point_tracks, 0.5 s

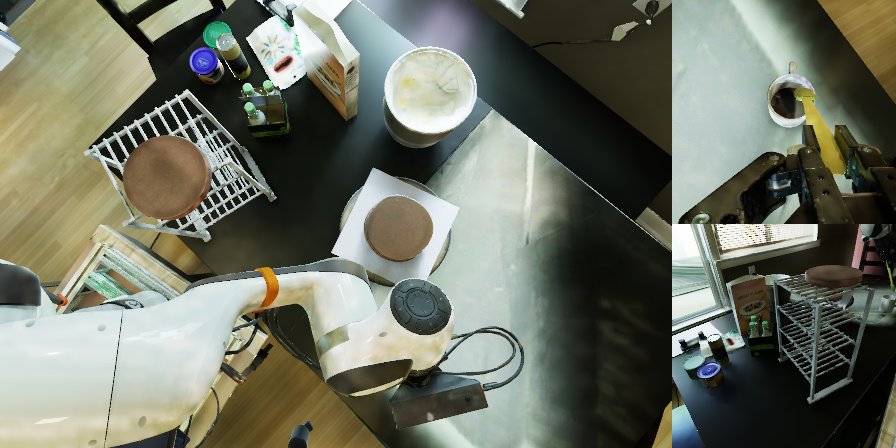R 145 293 640, 15 59 79, -97 26 -1, 20. Camera 968, -4 -11 -99
0: (411.0, 354.6, 0.545)
1: (418.5, 367.9, 0.640)
2: (399.0, 373.2, 0.640)

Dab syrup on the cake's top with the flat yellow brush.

0: (409.6, 346.4, 0.602)
1: (413.6, 361.5, 0.696)
2: (404.7, 363.9, 0.697)
